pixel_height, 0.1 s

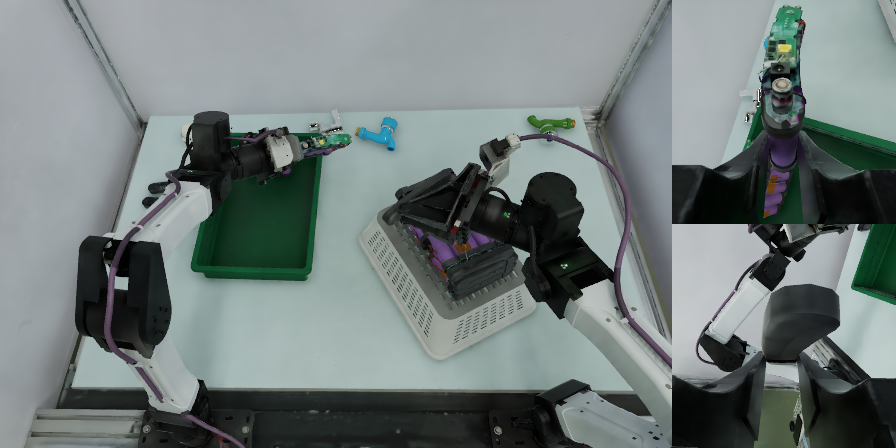R 73 624 420, -86 6 50, 18 96 21, 25. L -125 756 652, 80 32 51, 28 56 -78, 21. Camera 963, -5 84 54, 100 6 0

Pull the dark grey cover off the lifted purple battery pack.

R389212325548481493475 L273152188461500472479
